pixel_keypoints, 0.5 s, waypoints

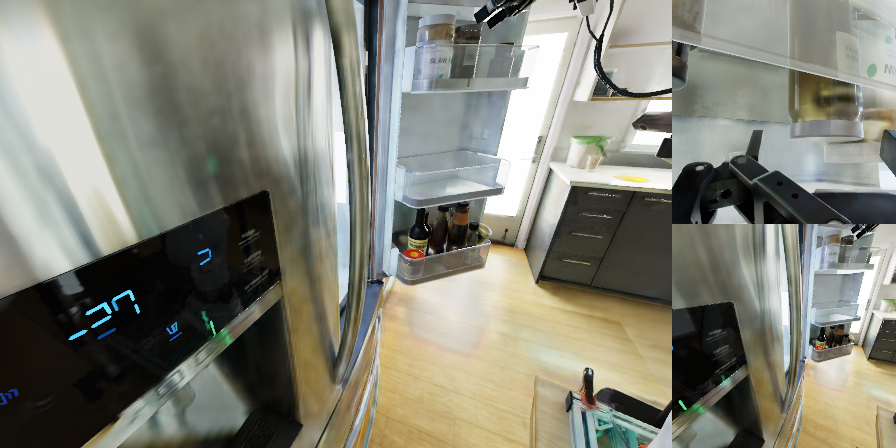R 332 -457 610, -62 23 75, -68 33 -65, 84. Camera 607, -3 -90 -43

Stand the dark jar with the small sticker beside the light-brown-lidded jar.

R684161558635231545621224558
